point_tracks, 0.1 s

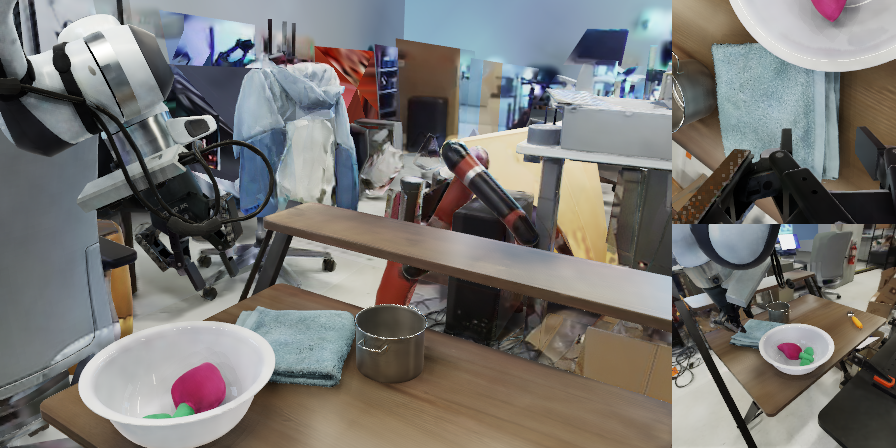R -161 69 784, 41 89 21, -90 36 25, 50. Camera 425, 0 -95 -31
0: (173.2, 194.7, 0.759)
1: (237.9, 266.8, 0.775)
2: (193.4, 284.3, 0.793)

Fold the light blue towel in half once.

0: (175.0, 199.9, 0.766)
1: (240.8, 269.5, 0.783)
2: (197.3, 287.8, 0.801)
